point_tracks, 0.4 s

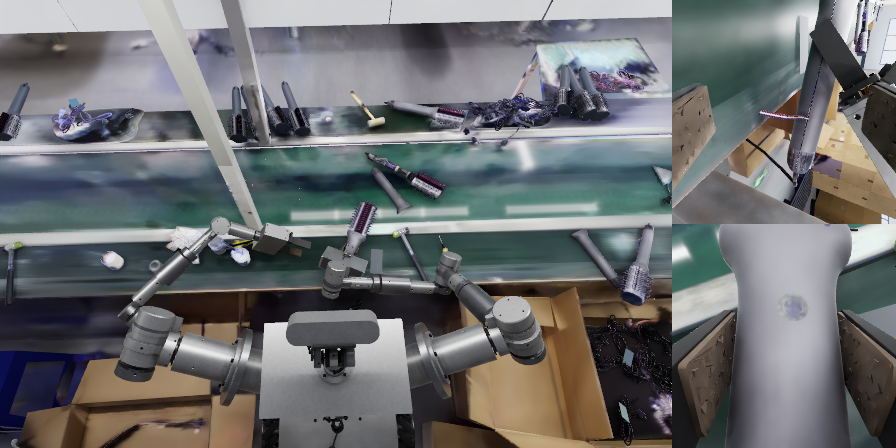R 54 92 1313, 24 -35 91, 93 35 -11, 45. L -119 88 1283, 88 29 37, 46 -38 -80, 73. Camera 1287, -1 -46 -89
0: (343.7, 264.1, 1.204)
1: (342.5, 246.2, 1.316)
2: (359.2, 252.6, 1.309)
10: (270.4, 239.7, 1.239)
11: (307.7, 244.4, 1.246)
12: (297.6, 253.0, 1.321)

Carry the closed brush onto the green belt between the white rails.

0: (344.0, 263.7, 1.203)
1: (348.3, 247.7, 1.313)
2: (353.4, 249.6, 1.311)
10: (270.4, 239.7, 1.239)
11: (307.6, 244.3, 1.246)
12: (297.6, 253.0, 1.321)
